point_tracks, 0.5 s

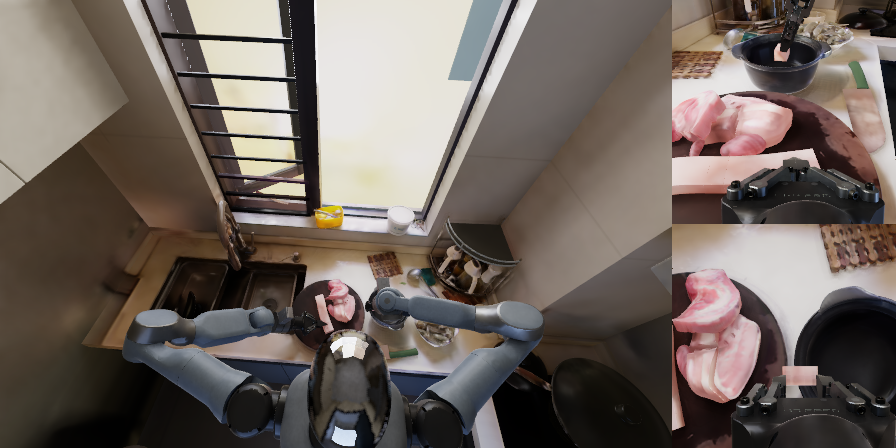R 153 364 1144, -9 37 92, 100 1 9, 32. L -44 433 1143, 79 25 56, 21 75 -63, 0. Camera 1433, 2 -64 -76
0: (377.9, 305.8, 1.033)
1: (365.6, 308.3, 1.142)
2: (377.3, 308.1, 1.146)
10: (301.8, 323.3, 1.076)
11: (326.2, 326.7, 1.137)
12: (325.4, 322.1, 1.149)

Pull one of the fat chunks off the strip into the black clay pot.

0: (389.5, 297.0, 1.079)
1: (377.5, 299.5, 1.190)
2: (388.2, 300.6, 1.191)
10: (301.9, 323.0, 1.076)
11: (326.4, 326.5, 1.137)
12: (325.5, 321.9, 1.149)
